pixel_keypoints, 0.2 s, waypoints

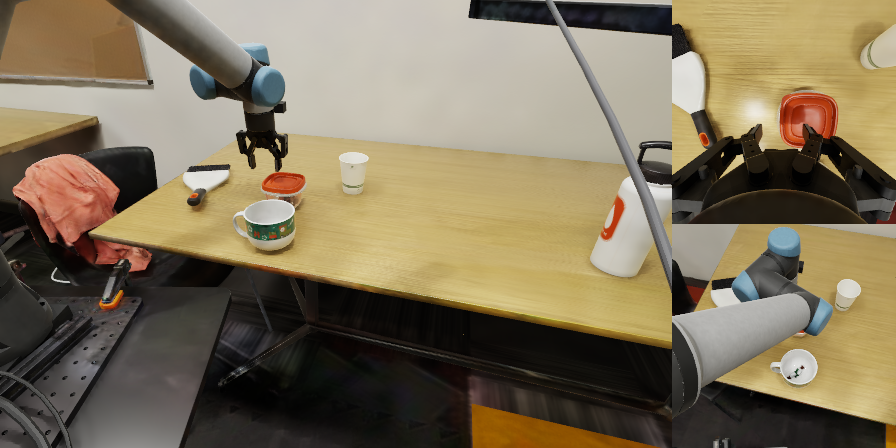R -195 -162 1030, 0 83 56, 97 13 -19, 63. Camera 518, 0 -86 -52

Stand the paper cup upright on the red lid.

R443321420427382441466389446
